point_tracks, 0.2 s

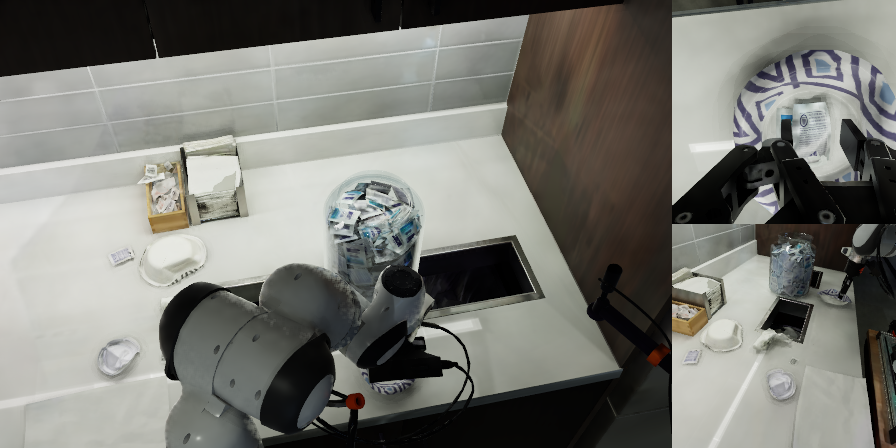R 106 286 1425, -1 57 82, -100 8 -6, 41. Camera 1322, 0 -64 -77
0: (391.8, 338.3, 1.327)
1: (402.5, 362.6, 1.427)
2: (372.8, 365.2, 1.423)

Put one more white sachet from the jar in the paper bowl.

0: (392.4, 337.4, 1.327)
1: (403.0, 361.8, 1.427)
2: (373.2, 364.3, 1.424)
